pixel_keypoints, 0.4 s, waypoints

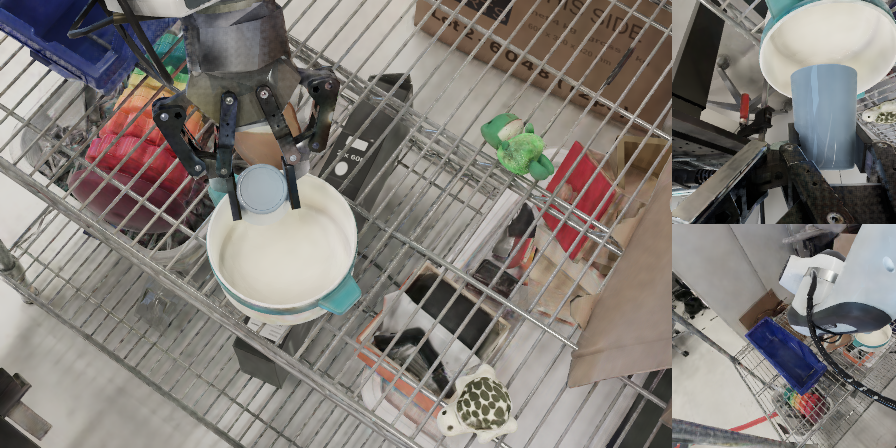R -56 -21 862, 13 87 47, 98 -19 10, 41. Camera 912, 0 -41 -91

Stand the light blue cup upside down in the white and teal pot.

R413232538429459522455451517
